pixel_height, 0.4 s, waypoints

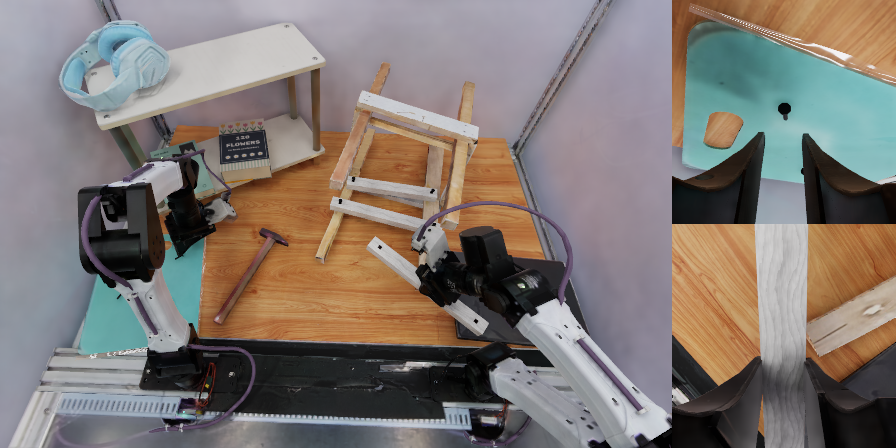R 218 722 344, -48 73 48, 63 -9 77, 30. L -364 801 475, -9 99 -7, 53 -1 -85, 23. Camera 846, 2 82 57, 100 -3 0

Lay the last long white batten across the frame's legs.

R365288074492458496470 L181247044500500501501
